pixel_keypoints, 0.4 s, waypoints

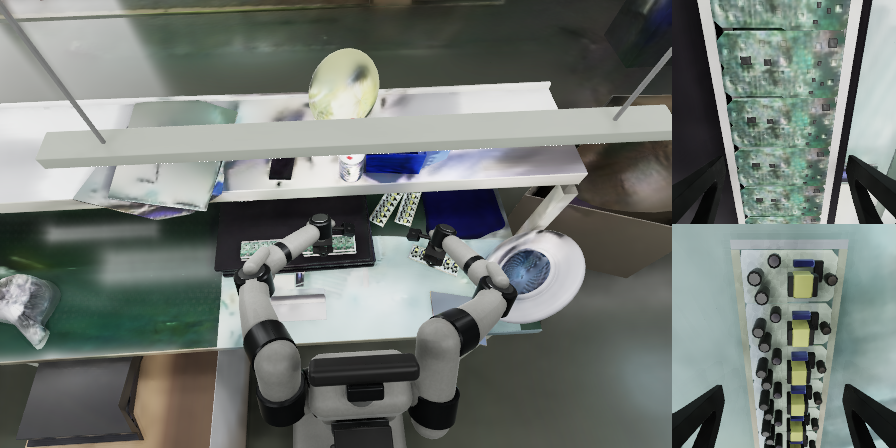R 349 113 1416, 2 50 86, 41 -79 45, 74. L -45 71 1379, 1 51 86, 7 86 -51, 79. Camera 1323, 0 -50 -87

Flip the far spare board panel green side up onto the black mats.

R602529519590569517599534519 L485501489488547488486506492
